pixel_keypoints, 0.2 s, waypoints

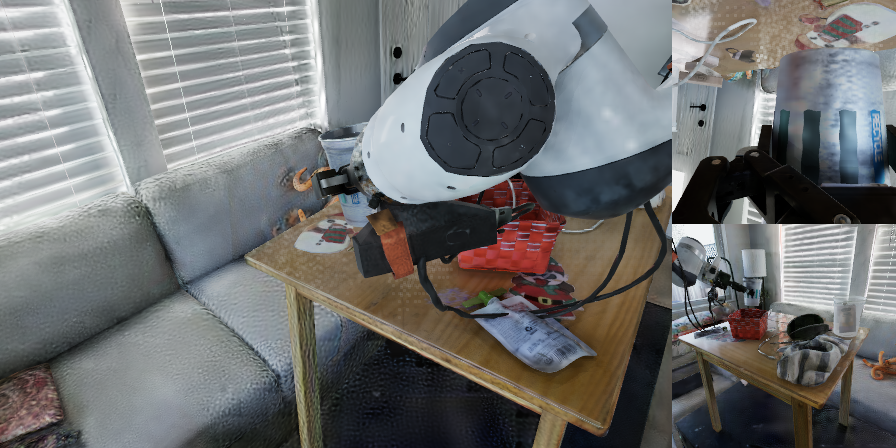R 36 -60 555, -13 0 99, -96 25 -12, 80. Camera 346, -7 -88 -48

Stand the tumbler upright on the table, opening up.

R549473528549465517507477527
